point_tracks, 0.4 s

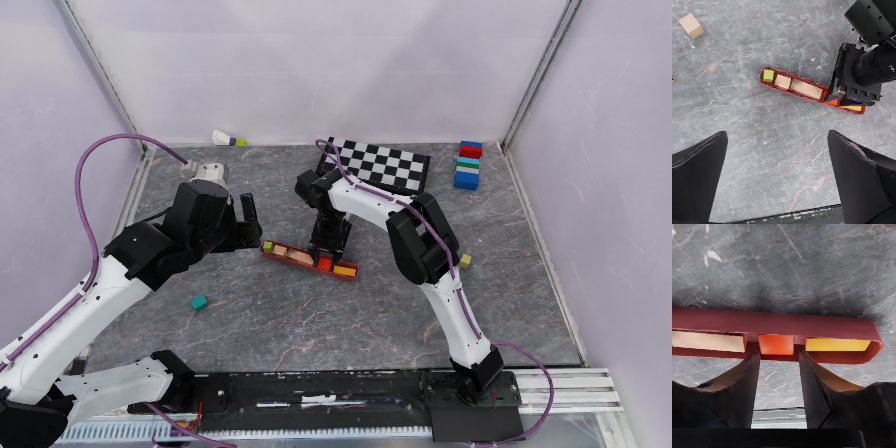R -26 94 999, -3 58 81, 97 23 -13, 35. L -193 12 782, 13 -29 95, 98 -8 -16, 84. Camera 906, 0 -57 -82
0: (325.9, 234.7, 0.902)
1: (314.9, 258.9, 1.003)
2: (336.0, 264.2, 0.996)
10: (211.2, 251.9, 0.669)
11: (262.8, 228.1, 0.774)
12: (212.6, 232.0, 0.791)

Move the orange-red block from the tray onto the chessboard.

0: (325.8, 236.6, 0.909)
1: (315.2, 261.0, 1.010)
2: (336.2, 266.0, 1.002)
10: (211.2, 251.9, 0.669)
11: (262.8, 228.0, 0.774)
12: (212.7, 231.9, 0.791)
